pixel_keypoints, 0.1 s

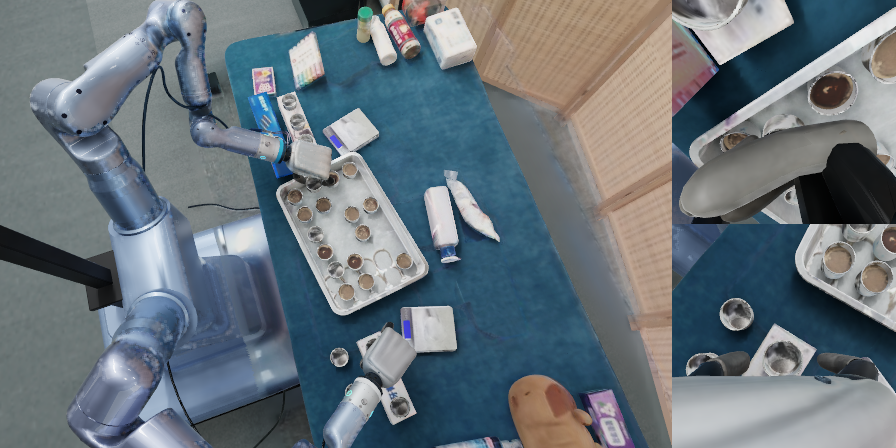R 88 272 936, -28 10 96, 57 -78 25, 63, tips -13 90 123, -25 143 142, -31 77 83, -45 60 77, -63 68 61. L -57 -109 1091, -3 54 84, 99 12 -4, 39, tips 13 93 120, 28 129 139, 32 74 89, 50 64 80, 65 80 68. Camera 1062, 0 -31 -95

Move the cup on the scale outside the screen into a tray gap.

R562701501529711500551659502t500500500i500499500 L477389501486438501470436501t500500500
